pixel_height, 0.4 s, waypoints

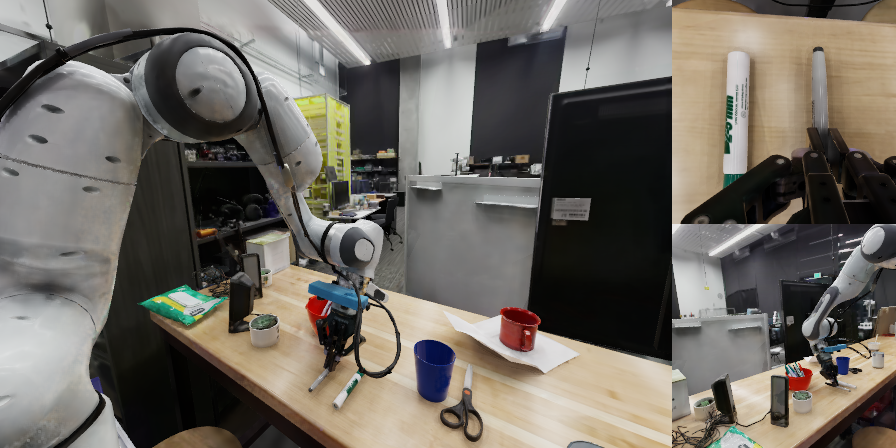R -21 445 544, -31 87 -38, -83 -5 55, 11. Camera 473, 0 21 98, 100 2 0

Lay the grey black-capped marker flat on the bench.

R333369021498500494489
